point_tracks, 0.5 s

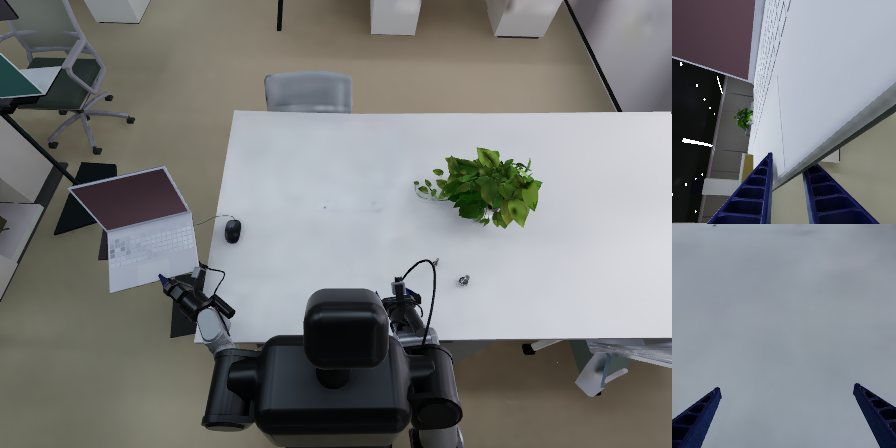R 200 243 1326, -14 -41 90, 99 -14 10, 103. L -615 187 1295, -75 -51 42, 26 36 90, 24. Camera 1379, 1 -49 -87
0: (400.8, 311.1, 1.217)
1: (374.3, 293.3, 1.320)
2: (407.2, 288.1, 1.332)
10: (182.9, 296.4, 1.245)
11: (167.7, 278.0, 1.315)
12: (159.2, 275.1, 1.275)

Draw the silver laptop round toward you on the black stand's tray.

10: (191.7, 292.1, 1.250)
11: (172.1, 275.1, 1.307)
12: (168.4, 273.9, 1.289)
